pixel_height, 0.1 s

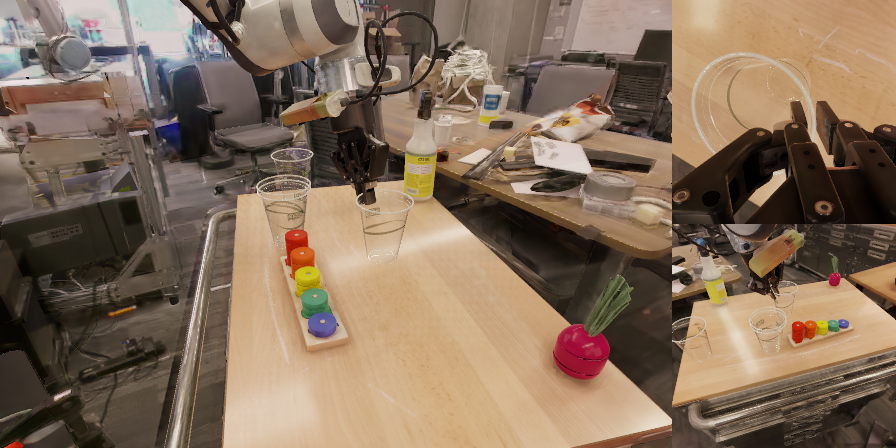R 48 261 599, 19 94 -28, -58 33 74, 15. Camera 363, -1 46 89, 100 1 0

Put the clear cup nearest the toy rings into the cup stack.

R367198098502501498493
